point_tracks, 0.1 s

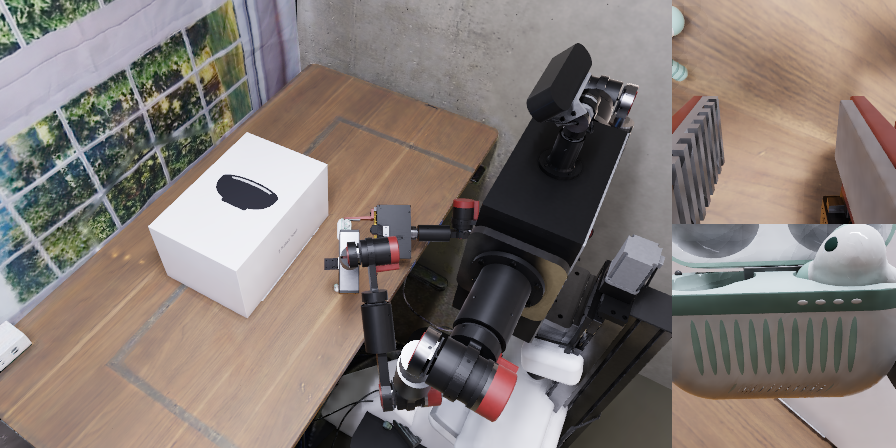R 34 21 1437, -100 -1 1, 1 -98 17, 60. L 27 106 1366, -2 16 99, 1 -99 16, 32. Camera 1190, 0 -65 -76
0: (395.4, 232.8, 1.437)
1: (348.9, 247.5, 1.430)
2: (349.2, 217.0, 1.444)
10: (348.8, 262.6, 1.247)
11: (346.9, 256.4, 1.370)
12: (346.7, 277.4, 1.362)

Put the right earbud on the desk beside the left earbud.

0: (395.2, 231.9, 1.437)
1: (348.8, 238.4, 1.435)
2: (349.0, 223.5, 1.442)
10: (349.2, 258.8, 1.249)
11: (347.3, 252.9, 1.371)
12: (347.1, 273.8, 1.363)
